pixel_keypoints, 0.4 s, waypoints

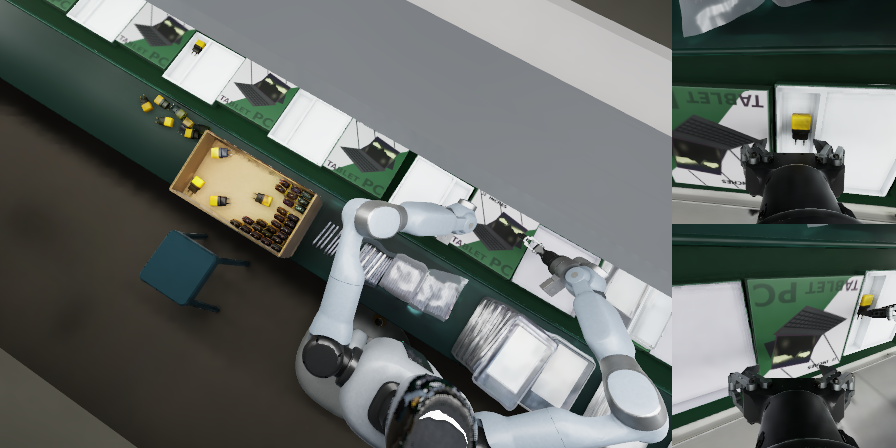R 697 63 1265, -5 -37 93, -77 -57 -28, 103. L 443 -30 1339, 24 -6 97, -84 -51 18, 84. Camera 1368, 0 -19 -98

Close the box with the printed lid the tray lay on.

R705550524695541521676516524 L627489492614478497644501480
